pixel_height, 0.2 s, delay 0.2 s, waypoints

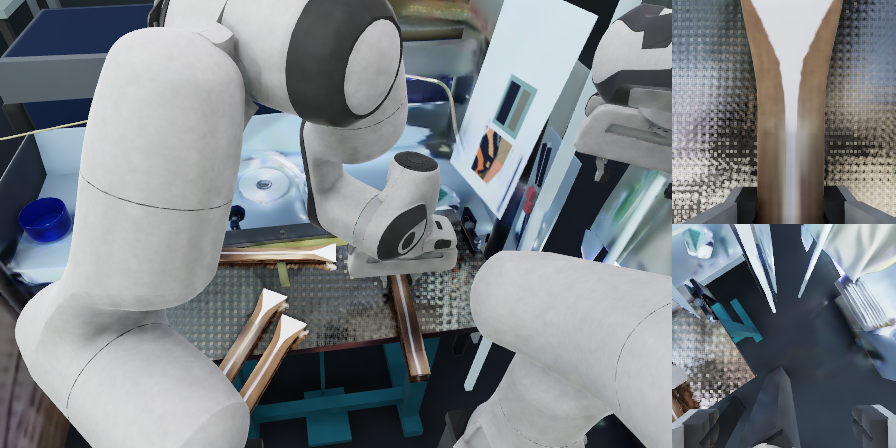R 432 425 520, 0 100 1, 91 0 -41, 78. L 122 715 574, -1 100 -3, 99 1 11, 32. Camera 744, 0 70 72, 100 0 0

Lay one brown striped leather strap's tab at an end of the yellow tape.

R637183319500500500500 L403280016504497500489
